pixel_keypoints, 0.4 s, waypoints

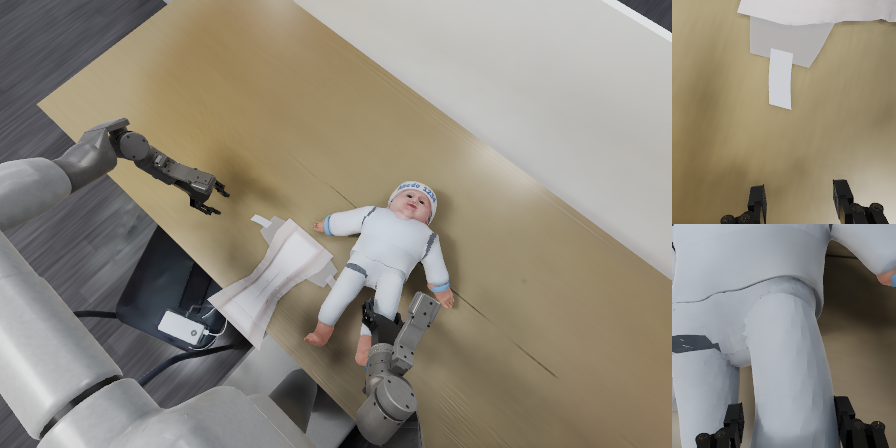R 103 187 742, 12 -33 94, 86 50 7, 59. L -309 -57 917, 52 43 74, -37 89 -26, 45. Camera 937, 0 -28 -96

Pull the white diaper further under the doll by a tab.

R548684500540623502555635498 L381443518409494510422468507
